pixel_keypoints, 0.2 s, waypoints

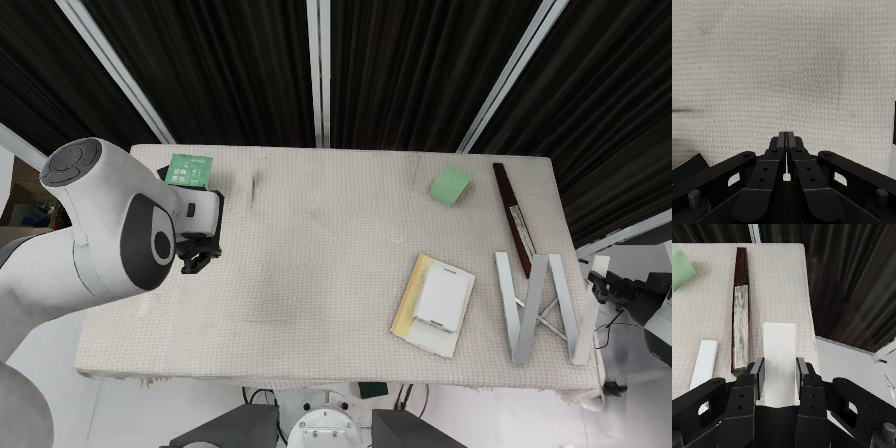R 552 112 737, -3 -31 95, 100 2 3, 28. L -234 50 681, 14 36 92, 0 93 -36, 1. Camera 863, 2 -36 -93

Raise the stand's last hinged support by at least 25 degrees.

R818628500764579500773580498 L343507500377545502378533498
